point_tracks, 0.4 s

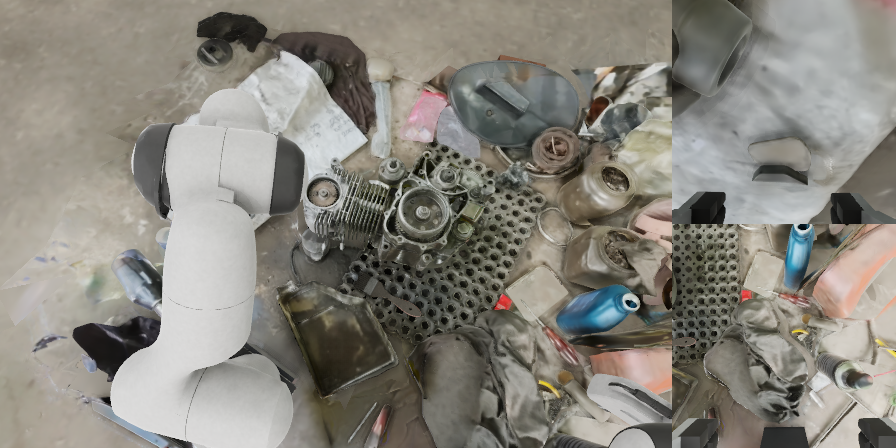R 443 294 605, 1 32 95, 82 54 -19, 77. L -263 -44 1130, -23 67 70, 87 46 -16, 60. Camera 1113, 0 -33 -95
0: (705.6, 437.4, 0.491)
1: (605.6, 403.0, 0.614)
2: (669.2, 444.7, 0.596)
10: (243.3, 175.0, 1.045)
11: (252.4, 214.6, 1.123)
12: (228.2, 201.5, 1.136)

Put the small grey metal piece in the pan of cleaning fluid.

10: (243.4, 176.1, 1.050)
11: (252.6, 215.5, 1.128)
12: (228.3, 202.4, 1.141)
